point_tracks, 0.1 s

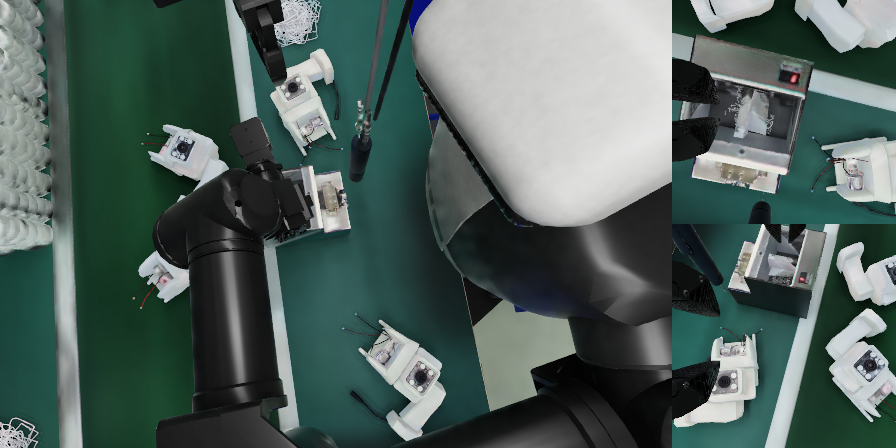R -109 -261 683, 4 40 92, -40 -83 38, 45. L -83 -17 750, -2 3 100, 92 -39 3, 12. Camera 894, 0 -17 -99
0: (257.4, 9.3, 0.573)
1: (279.2, 85.0, 0.671)
2: (266.2, 58.8, 0.696)
10: (285.1, 211.2, 0.631)
11: (299.9, 211.7, 0.751)
12: (284.4, 218.2, 0.750)

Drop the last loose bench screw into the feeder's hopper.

0: (257.5, 9.3, 0.573)
1: (279.3, 85.0, 0.671)
2: (266.2, 58.7, 0.696)
10: (283.9, 214.3, 0.602)
11: (307.9, 210.2, 0.722)
12: (274.7, 224.0, 0.721)
